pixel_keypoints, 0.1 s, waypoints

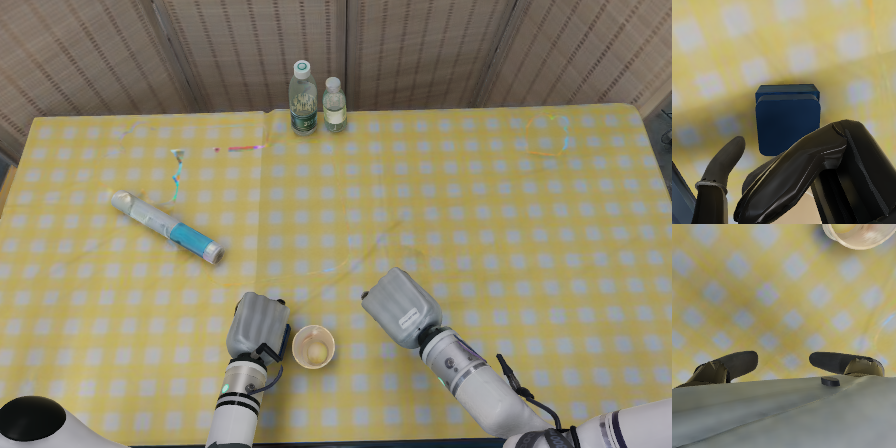R 95 150 727, 1 41 91, -73 -62 28, 43, tips -15 96 123, -25 131 136, -30 87 92, -42 91 72, -59 88 68. L -125 193 777, 1 41 91, 26 -88 39, 65, tips 8 82 130, 24 136 140, 32 81 94, 39 80 74, 53 87 60. Camera 872, -1 -40 -92

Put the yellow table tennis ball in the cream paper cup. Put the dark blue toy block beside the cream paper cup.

R568610500574659499543617501t500500500i500499500 L397638471420623477404701473t500500500i500500500
